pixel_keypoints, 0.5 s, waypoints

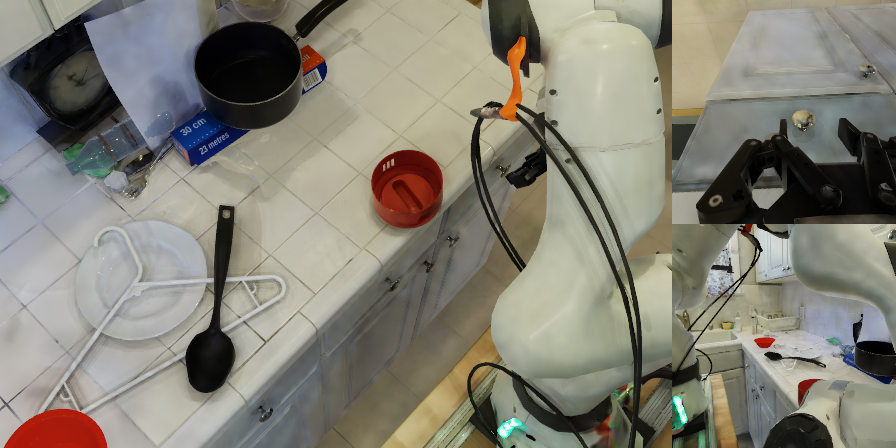R 359 -105 1401, -30 17 94, -72 61 -34, 58. Camera 1077, 0 -49 -87

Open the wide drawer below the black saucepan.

R709405536682408531660440532
